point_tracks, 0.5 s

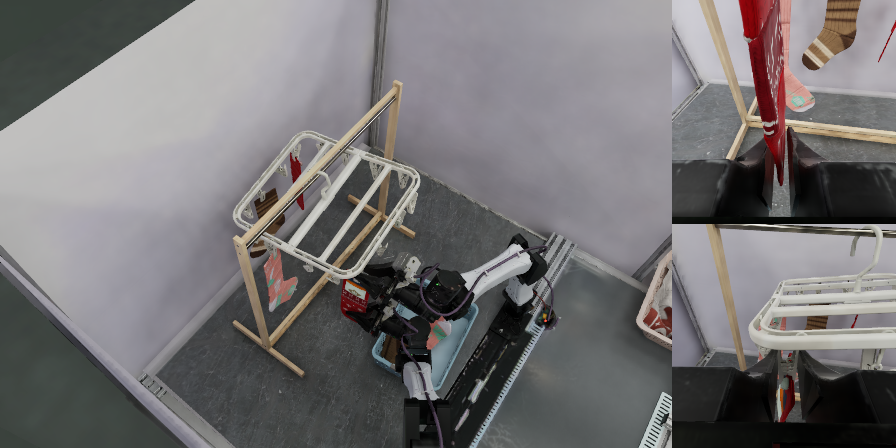R 54 106 1258, -84 -53 10, 51 -74 44, 19. L 41 224 1442, -88 -43 19, 46 -73 51, 11. Camera 1563, 0 -56 -83
0: (404.8, 299.2, 1.247)
1: (355.3, 277.3, 1.250)
2: (363.8, 264.1, 1.267)
10: (393.6, 331.5, 1.419)
11: (354.6, 305.3, 1.450)
12: (349.3, 314.9, 1.434)

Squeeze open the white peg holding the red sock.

0: (405.4, 299.2, 1.247)
1: (357.9, 274.1, 1.254)
2: (362.2, 267.3, 1.263)
10: (393.6, 331.5, 1.419)
11: (353.7, 307.0, 1.447)
12: (350.2, 313.2, 1.437)
